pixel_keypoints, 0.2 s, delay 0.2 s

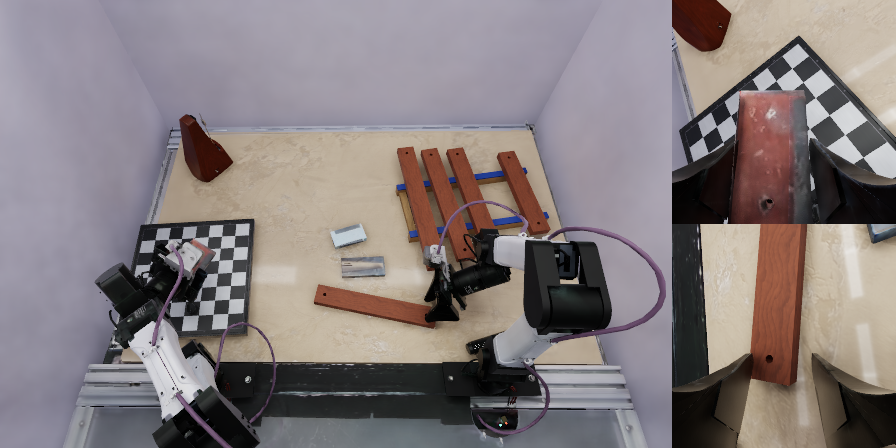R 217 193 960, -81 39 44, 14 -60 79, 57. L -328 91 923, 30 -55 78, 83 55 6, 62. Camera 963, -3 -51 -86

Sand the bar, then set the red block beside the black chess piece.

R633590451580634468586582476 L303651488338594496320583491
